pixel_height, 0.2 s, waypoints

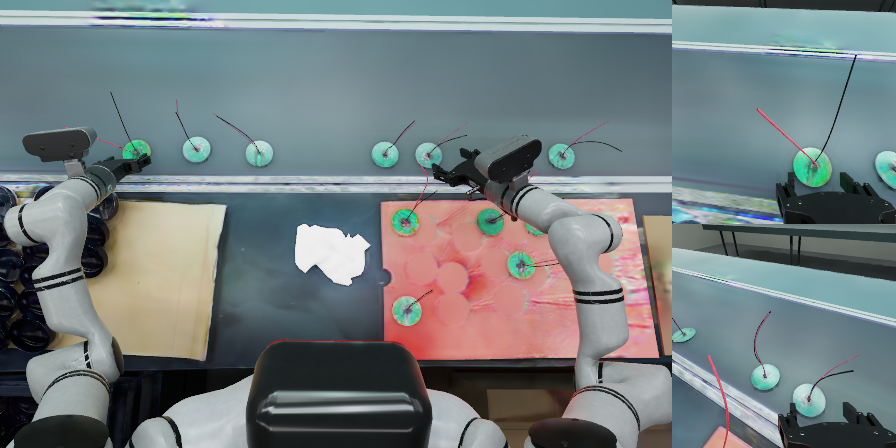R 258 784 298, -34 72 60, 87 0 49, 64. L -407 822 308, -7 81 58, 99 0 12, 63. Camera 863, 3 98 21, 100 -3 0

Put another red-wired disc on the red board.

R452162079500500500501 L131161027500500500501
